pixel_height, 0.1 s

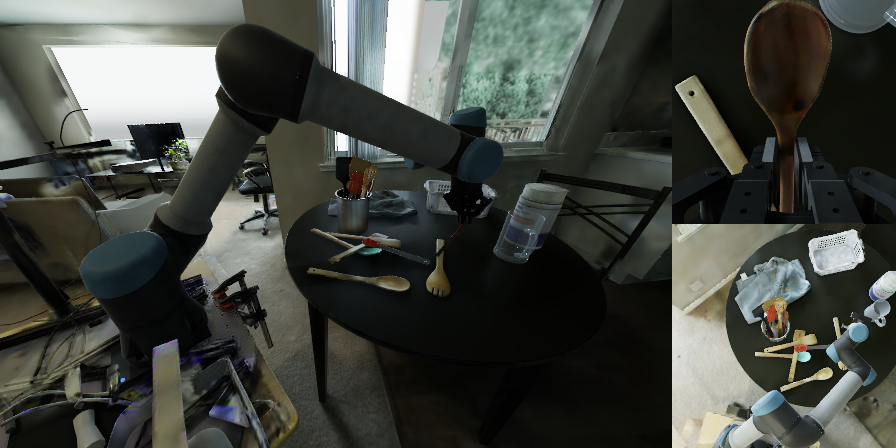R 384 293 584, 26 96 8, 56 -9 -82, 10. Camera 444, -1 46 89, 100 3 0

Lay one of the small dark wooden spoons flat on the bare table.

R493252096488505521490
